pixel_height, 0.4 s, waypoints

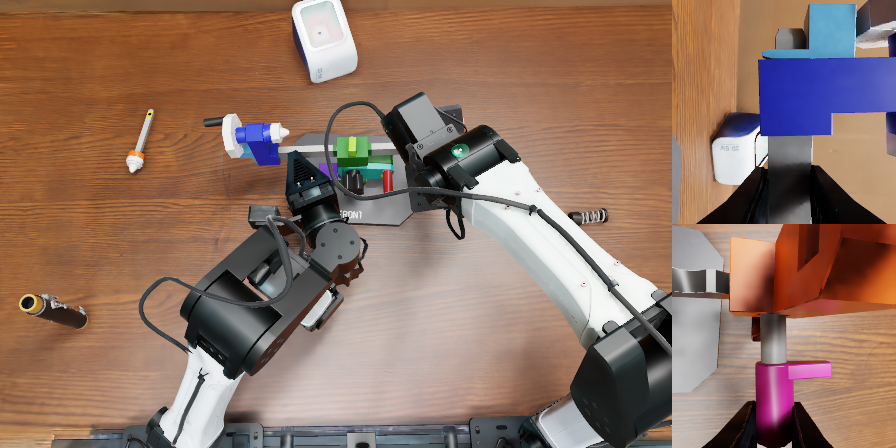R 161 756 310, 23 91 35, 96 -26 5, 17. L -60 787 357, -38 1 93, -5 -100 -1, 21. Camera 896, 0 95 31, 100 0 0

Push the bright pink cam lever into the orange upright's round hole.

R446174141501500502483 L296163109500500500479
